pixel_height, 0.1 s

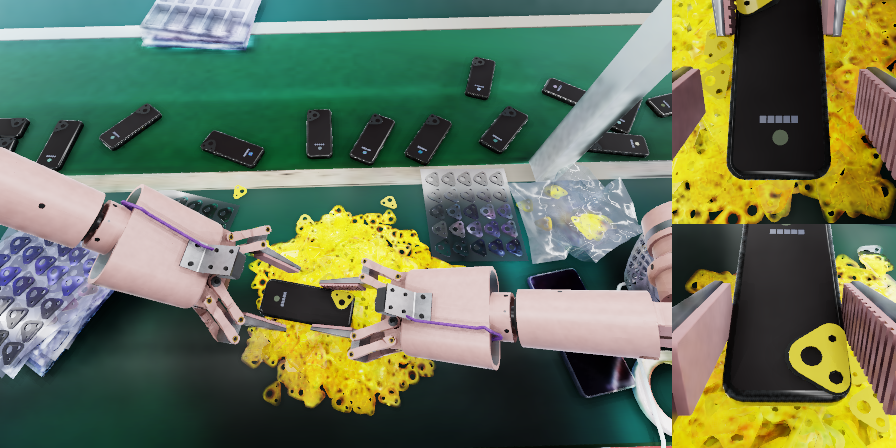R -14 413 90, -82 55 17, 17 -4 98, 46. L -65 396 98, 63 77 -10, -18 2 -98, 63. Camera 497, -1 90 44, 100 1 0

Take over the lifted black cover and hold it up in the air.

R327307084500500500488 L285297098500500500501
